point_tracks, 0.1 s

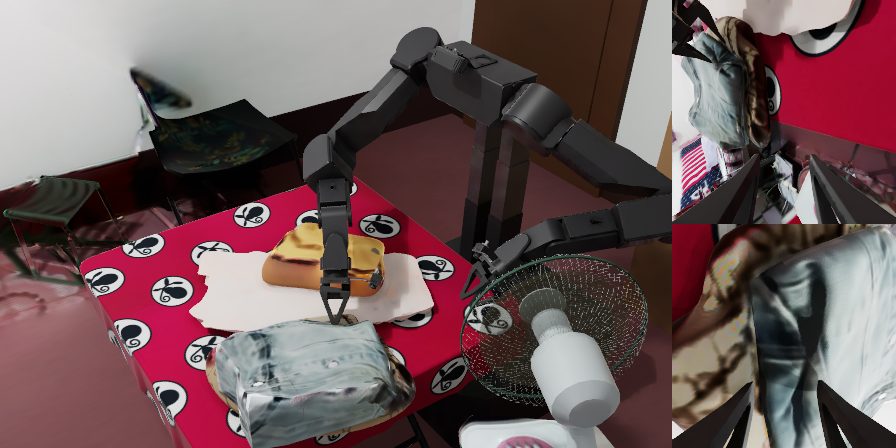R -2 213 1732, -1 99 -15, -1 -15 -99, 48. L 296 167 1729, -74 66 14, 59 54 61, 39. Camera 1230, 0 -83 -56
0: (335.7, 265.8, 1.749)
1: (335.2, 319.8, 1.765)
2: (334.7, 319.0, 1.698)
10: (510.9, 264.1, 1.712)
11: (475.5, 305.3, 1.746)
12: (462.8, 292.7, 1.711)

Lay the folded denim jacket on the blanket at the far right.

0: (335.9, 268.8, 1.748)
1: (335.5, 322.7, 1.742)
2: (335.4, 322.5, 1.718)
10: (510.8, 264.1, 1.712)
11: (475.4, 305.2, 1.746)
12: (462.7, 292.8, 1.711)
